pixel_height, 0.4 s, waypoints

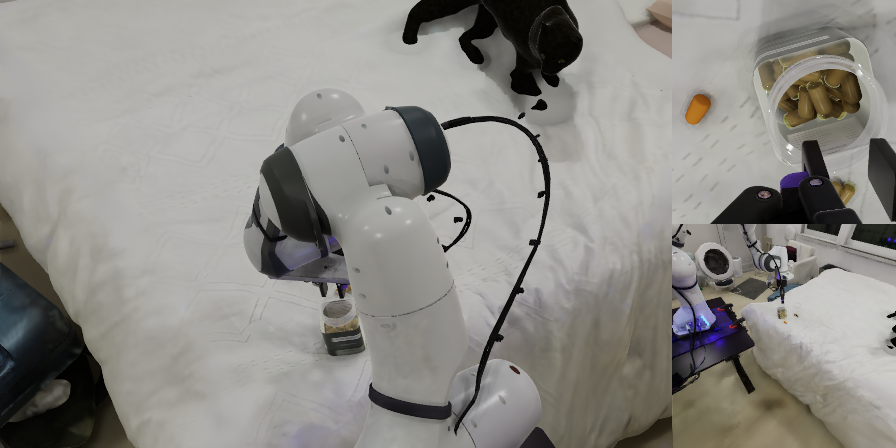R -5 1317 1265, 16 98 10, -96 14 22, 26. Camera 1454, 0 68 74, 100 0 0

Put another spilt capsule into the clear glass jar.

R353259134498558511501
